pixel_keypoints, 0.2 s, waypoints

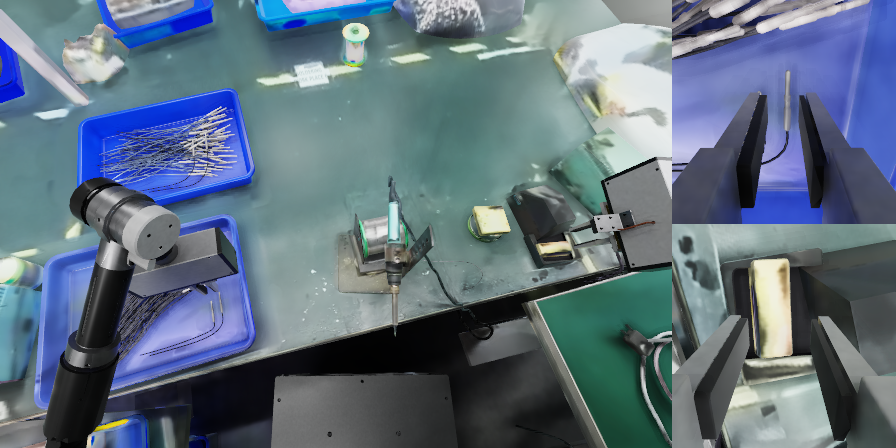R 451 24 583, -17 29 94, -4 -96 29, 25. L -234 118 581, 2 48 88, 96 -25 11, 13. Camera 638, 0 -39 -92

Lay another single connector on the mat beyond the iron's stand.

R813490503744536503739505501 L346561508386592507365600506
